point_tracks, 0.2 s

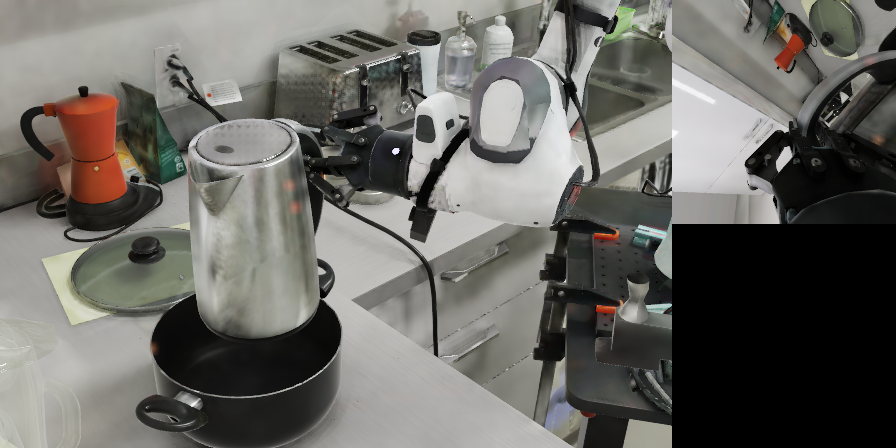R -45 -98 1044, -86 -20 47, -35 89 -27, 33. Camera 751, 0 -87 -50
0: (385.8, 161.2, 0.989)
1: (308.1, 126.9, 1.052)
2: (292.5, 164.0, 1.037)

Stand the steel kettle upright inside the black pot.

0: (368.2, 144.2, 0.963)
1: (286.8, 116.0, 1.022)
2: (279.5, 129.7, 1.016)
